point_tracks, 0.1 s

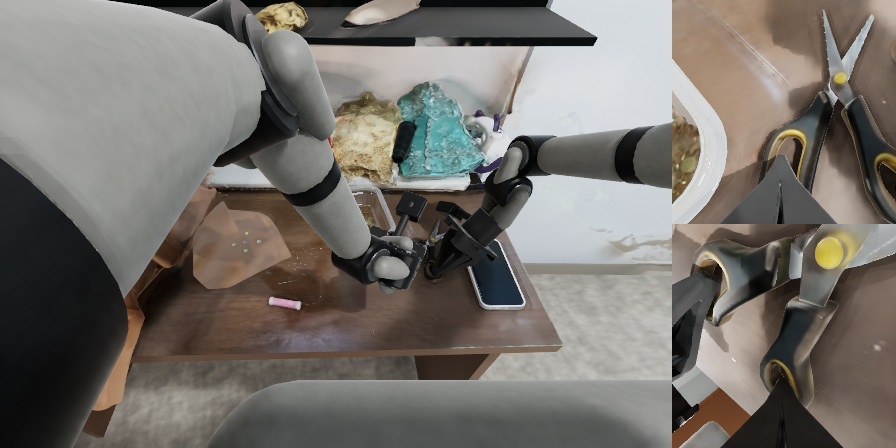R 193 86 628, -61 72 34, 77 42 48, 0. L 129 53 660, 36 3 93, 86 38 -35, 0. Base. Camera 527, 1 -69 -72
0: (486.3, 223.9, 0.587)
1: (434.6, 267.4, 0.623)
2: (441.1, 271.2, 0.633)
10: (387.6, 254.3, 0.548)
11: (405.6, 252.8, 0.656)
12: (396.3, 248.6, 0.663)
base: (0.000, 0.000, 0.000)

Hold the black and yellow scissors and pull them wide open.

0: (491.7, 224.3, 0.584)
1: (439.3, 267.7, 0.621)
2: (445.8, 271.4, 0.631)
10: (385.2, 255.5, 0.546)
11: (403.7, 254.4, 0.654)
12: (394.4, 250.2, 0.661)
